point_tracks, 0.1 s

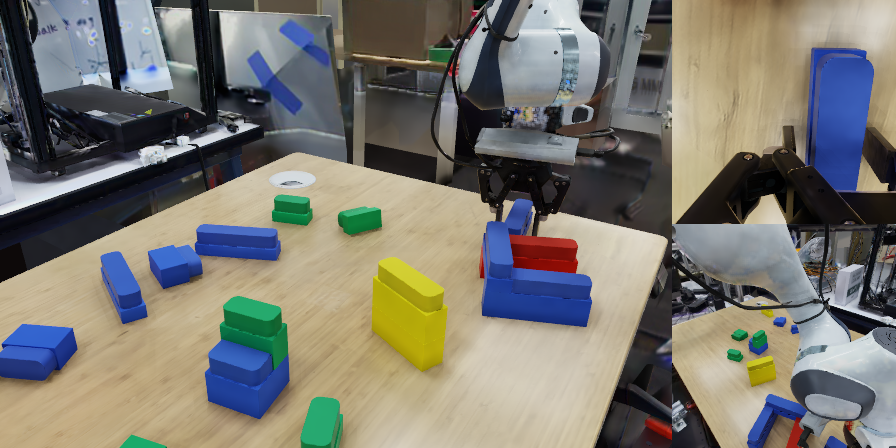R 293 2 945, 1 90 44, -90 -18 39, 54. Camera 432, 0 -90 -44
0: (526.8, 154.9, 0.893)
1: (540.3, 229.6, 0.931)
2: (493.8, 221.2, 0.960)

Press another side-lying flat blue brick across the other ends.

0: (526.5, 155.2, 0.893)
1: (540.0, 229.9, 0.931)
2: (493.7, 221.6, 0.959)
